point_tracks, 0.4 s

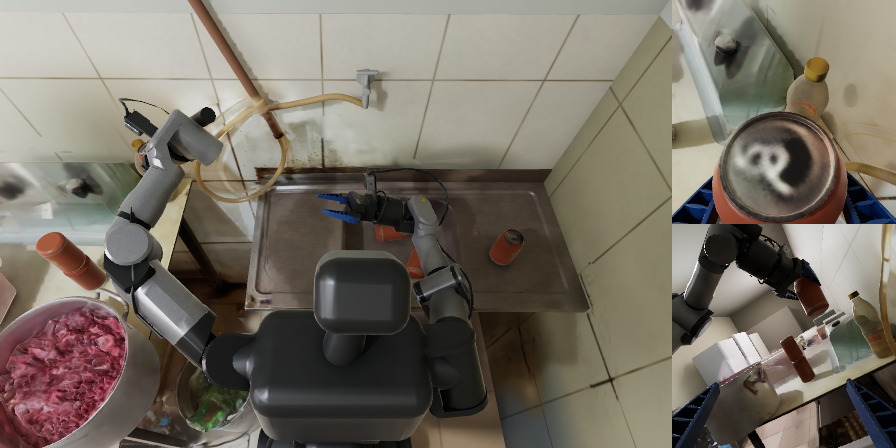R -34 -57 1102, -96 -12 -26, -18 -45 87, 100. L -483 -175 1046, -65 2 76, 47 -77 43, 71. Camera 1264, 0 -55 -84
0: (363.8, 209.5, 1.133)
1: (327.3, 213.1, 1.050)
2: (320.8, 195.8, 1.155)
10: (170.9, 151.5, 0.955)
11: (167.5, 147.2, 1.066)
12: (144.8, 171.0, 1.027)

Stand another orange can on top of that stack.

0: (363.8, 209.5, 1.133)
1: (327.3, 213.1, 1.049)
2: (320.9, 195.8, 1.155)
10: (84.0, 174.1, 0.897)
11: (58.3, 178.2, 0.963)
12: (52.9, 203.3, 0.935)
